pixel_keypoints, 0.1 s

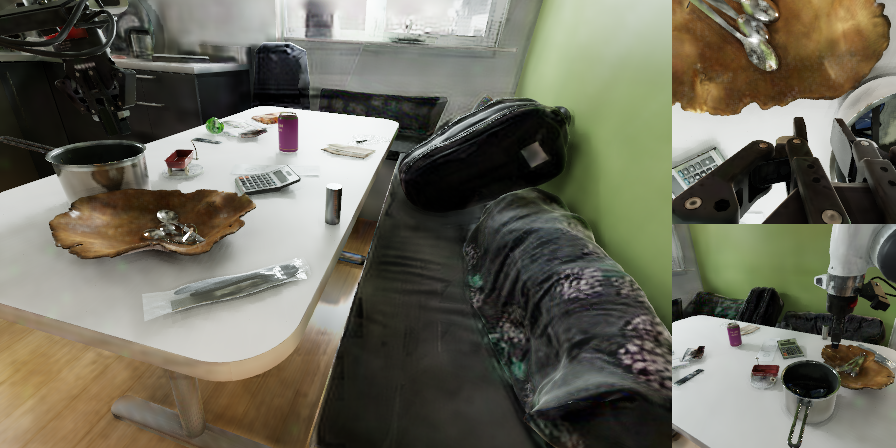R -388 -170 581, 13 88 47, -98 6 17, 25. Camera 331, 6 -87 -49

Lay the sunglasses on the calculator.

R250250562293353562274358558
